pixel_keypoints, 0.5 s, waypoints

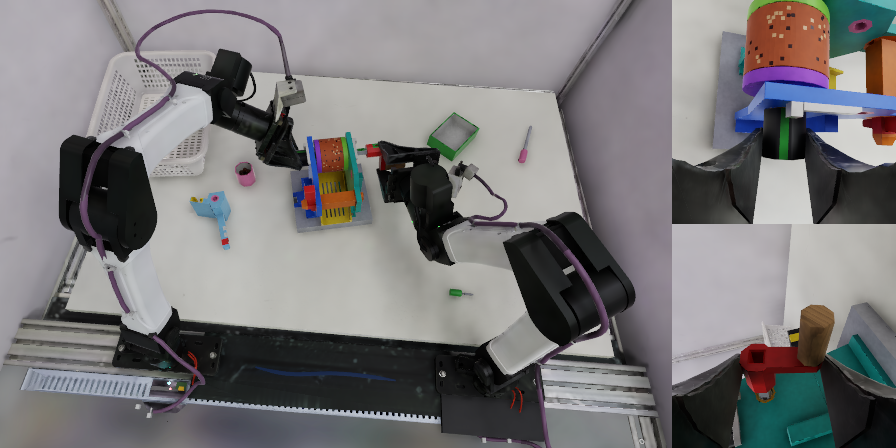R 102 -136 857, -15 -71 69, 1 69 72, 64. L -78 -134 831, 84 26 48, 18 70 -69, 32. Camera 829, 1 -46 -89

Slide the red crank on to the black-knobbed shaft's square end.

R560461499545391517544416482 L406369499463405510462396483
